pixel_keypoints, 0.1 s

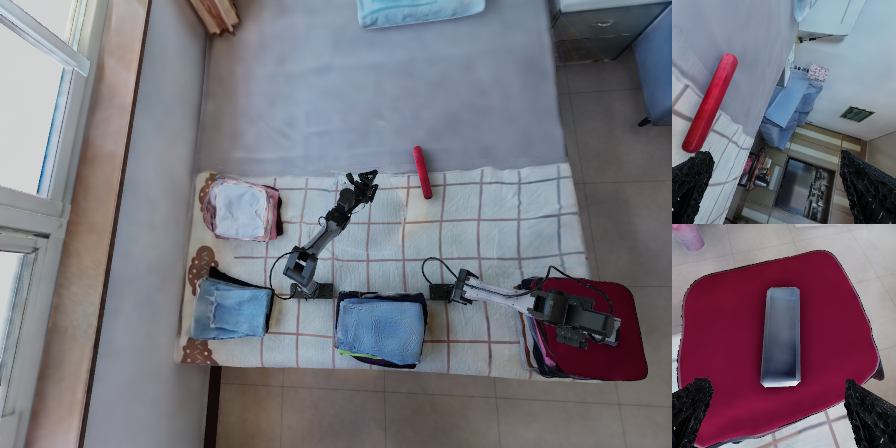R 724 294 926, 75 33 57, -30 94 -16, 94. L 159 -180 1278, 69 -67 28, -13 -49 -86, 93. Camera 1459, -14 -21 -97

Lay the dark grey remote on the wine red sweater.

R732640500749619499743680498 L519462500
